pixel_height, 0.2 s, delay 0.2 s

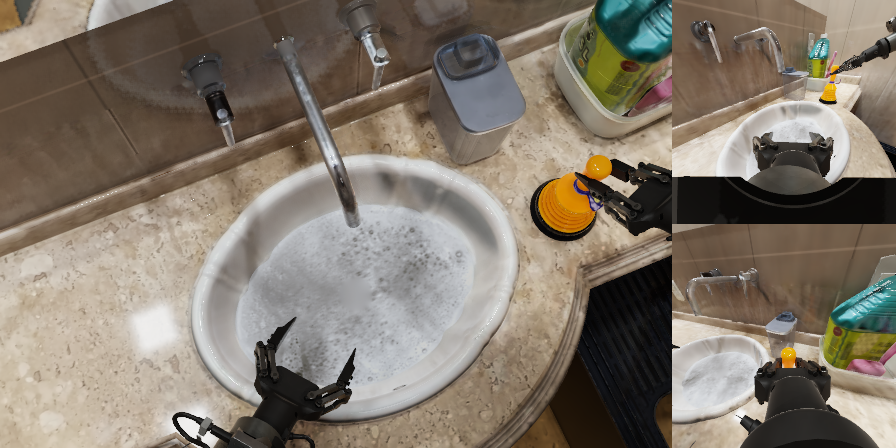R 334 1026 380, -58 53 62, 73 0 68, 30. L -16 1089 170, 41 47 78, 89 0 -46, 89. Camera 1178, 0 96 29, 100 0 0

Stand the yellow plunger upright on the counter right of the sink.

R603175167500500500559 L324336088500500500501
